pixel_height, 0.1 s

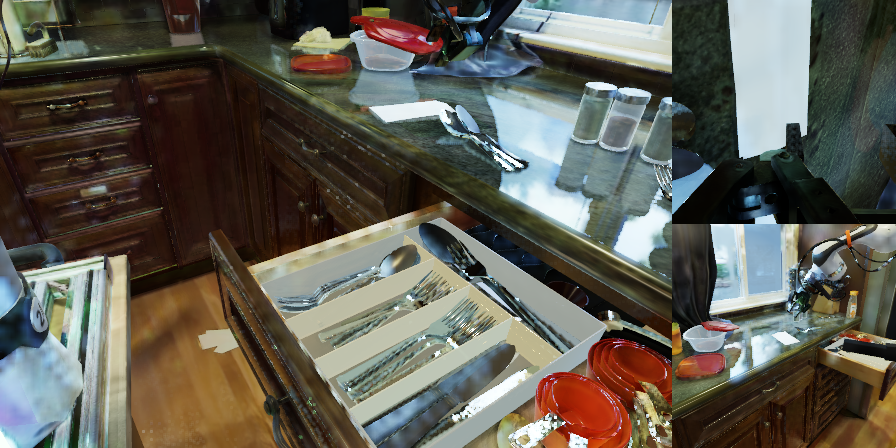R 175 154 785, -18 79 59, -23 -62 75, 48. Camera 278, 0 55 84, 100 0 0

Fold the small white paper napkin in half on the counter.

R436044133494501498540
